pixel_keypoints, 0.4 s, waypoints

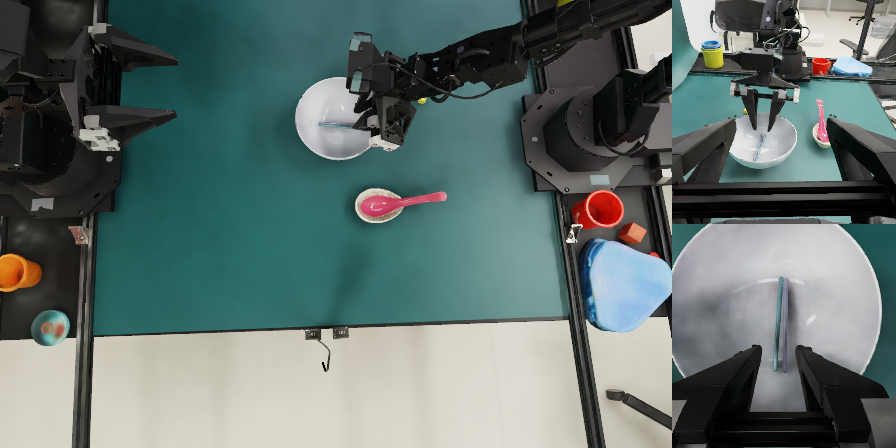R 39 -187 747, -57 11 81, 7 -98 19, 25. L -211 -171 533, 100 -5 8, 6 97 -25, 68. Camera 764, 0 -19 -98

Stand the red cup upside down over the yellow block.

R574299481524358483526318484 L233299500331343500333250500
